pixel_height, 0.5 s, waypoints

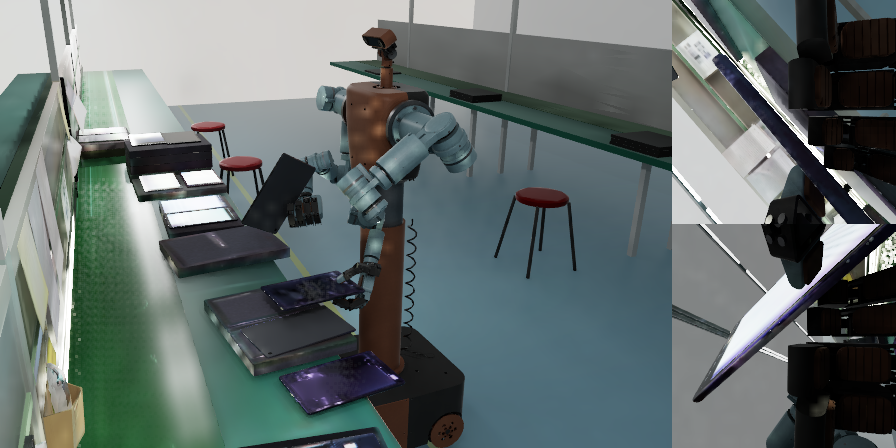R -149 645 1953, -27 -78 -57, -45 -42 79, 7, tips -72 -81 100, -70 -102 106, -42 -97 92, -14 -82 62, 5 -92 52. L -6 794 1655, -94 -32 -11, -25 89 -38, 9, tips -72 86 97, -73 117 109, -41 101 92, -12 83 63, 8 92 53. Base. Camera 858, 0 34 94, 100 0 0

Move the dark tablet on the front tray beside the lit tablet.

R289204214500500500493t500500500i500500500m500500500r500500500l500500500 L351305056500495499491t500500500r500500501 B500500500
